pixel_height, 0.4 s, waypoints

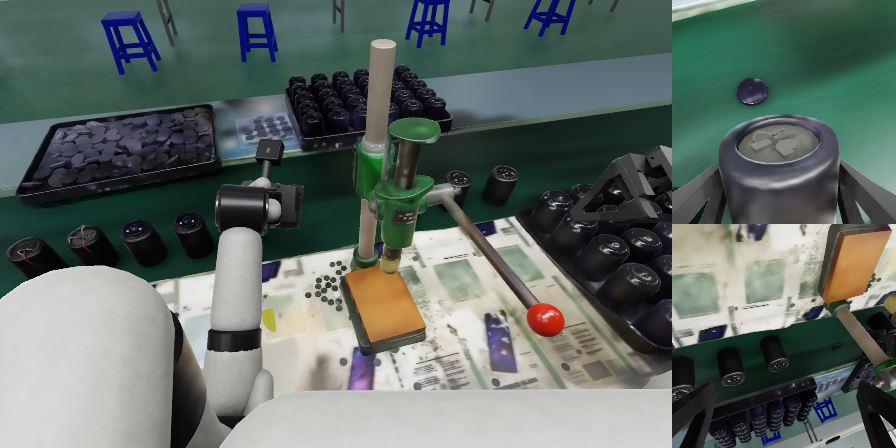R 331 287 297, -42 86 29, -89 -34 -30, 89. L -109 453 513, 17 62 77, 98 -3 -19, 64. Base. Camera 548, 0 72 70, 100 0 0

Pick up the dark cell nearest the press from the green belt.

R603214262501501501501 L281209105519522495489 B500500500
